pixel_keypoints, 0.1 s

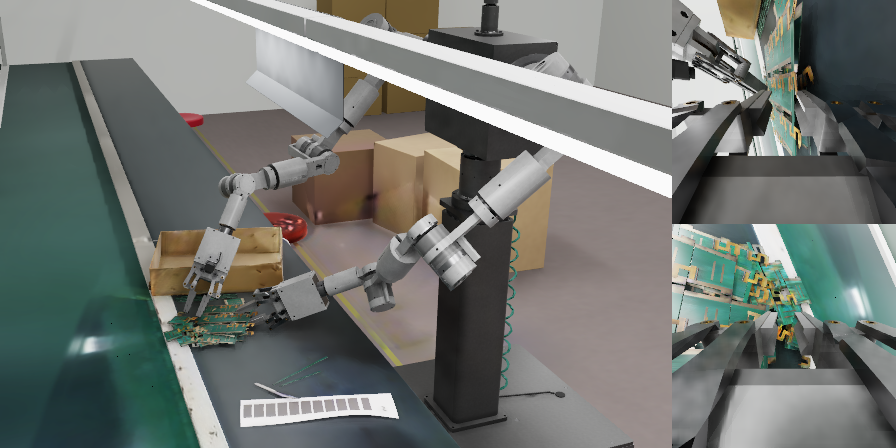R -352 212 1970, -33 91 -26, -93 -36 -7, 20. L -219 225 1953, -89 34 30, 41 88 24, 26. Camera 917, 0 -94 -34

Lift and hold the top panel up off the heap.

R378561500370632500352622500 L453613500416650501406622500
